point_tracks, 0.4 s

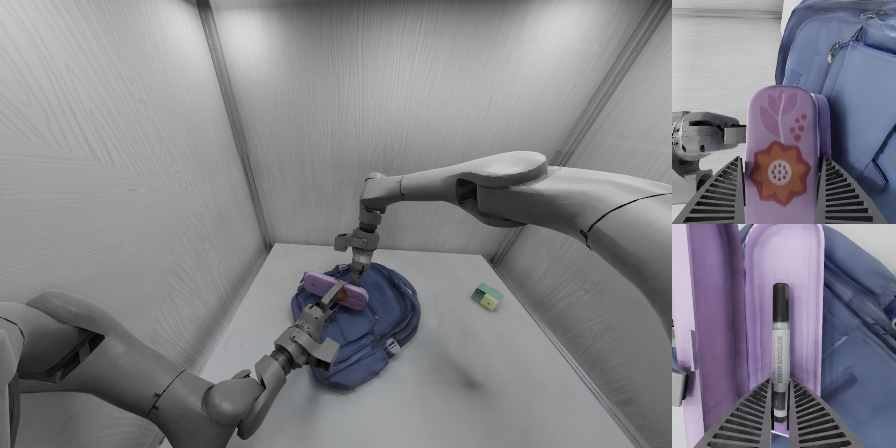R 59 245 668, -17 95 27, 28 -22 93, 15. L 10 232 617, 53 -31 79, -15 88 44, 83. Base. Camera 675, 0 -83 -55
0: (359.3, 262.7, 0.636)
1: (351.6, 295.7, 0.652)
2: (353.6, 290.1, 0.685)
10: (316.9, 320.7, 0.522)
11: (336.7, 305.4, 0.640)
12: (341.6, 282.8, 0.594)
base: (0.000, 0.000, 0.000)

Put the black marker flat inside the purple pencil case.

0: (358.5, 262.6, 0.638)
1: (350.9, 294.9, 0.657)
2: (352.6, 290.2, 0.685)
10: (316.9, 320.6, 0.522)
11: (336.9, 304.9, 0.639)
12: (341.5, 283.5, 0.596)
